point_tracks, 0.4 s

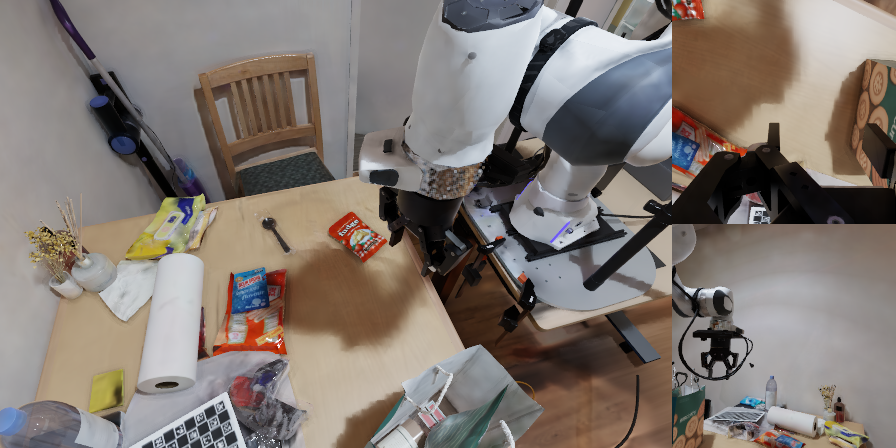R 113 47 531, 0 62 79, 61 63 -49, 63. Camera 788, 0 -64 -77
0: (427.7, 201.8, 0.437)
1: (392.2, 237.4, 0.552)
2: (431.4, 274.2, 0.511)

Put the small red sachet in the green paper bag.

0: (401.4, 188.2, 0.485)
1: (372.5, 224.3, 0.599)
2: (412.2, 258.3, 0.555)
